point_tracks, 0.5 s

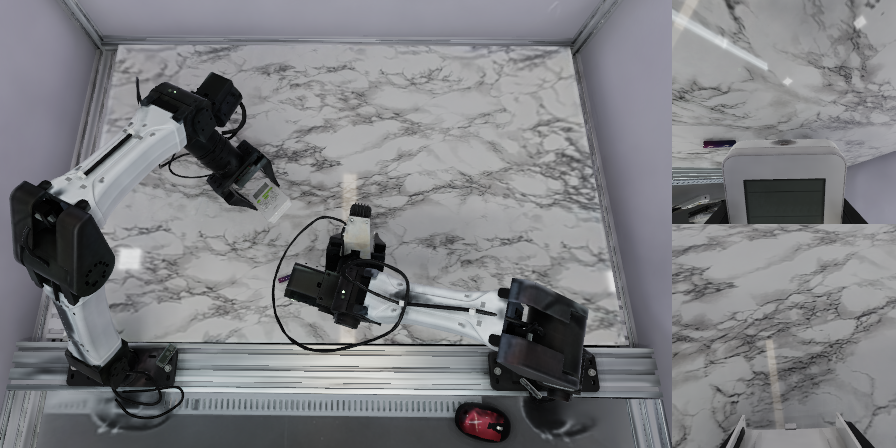R 46 26 818, 16 -55 82, 99 14 -10, 54. L -138 -57 806, 53 51 68, 68 -74 3, 55. Camera 863, 0 -30 -95
0: (351.9, 278.6, 0.719)
1: (340.8, 234.8, 0.821)
2: (379.2, 240.2, 0.814)
10: (217.7, 154.4, 0.724)
11: (276.6, 179.1, 0.807)
12: (249.7, 208.2, 0.805)

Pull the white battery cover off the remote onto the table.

0: (335.0, 283.9, 0.779)
1: (337.2, 233.2, 0.865)
2: (369.8, 244.8, 0.858)
10: (167.8, 152.9, 0.713)
11: (232.3, 178.7, 0.795)
12: (207.3, 205.8, 0.795)
